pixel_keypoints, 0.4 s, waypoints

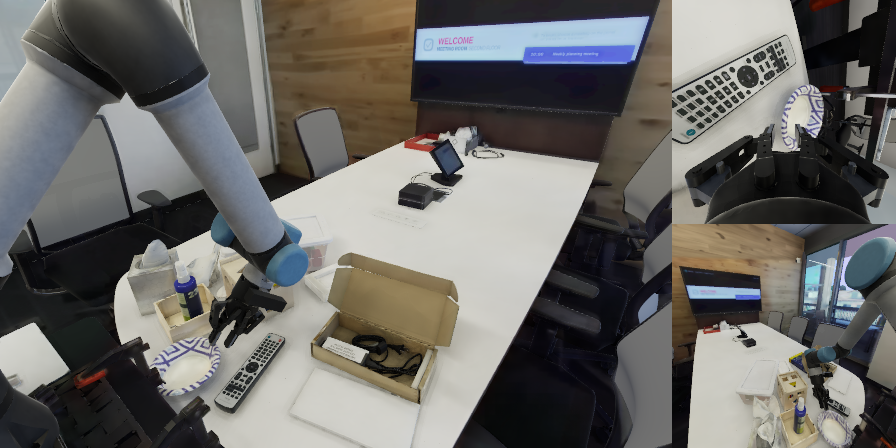R -259 261 792, -52 86 4, -65 -36 -67, 32. Camera 650, -2 -89 -46

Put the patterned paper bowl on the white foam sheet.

R405626503388694502369690502
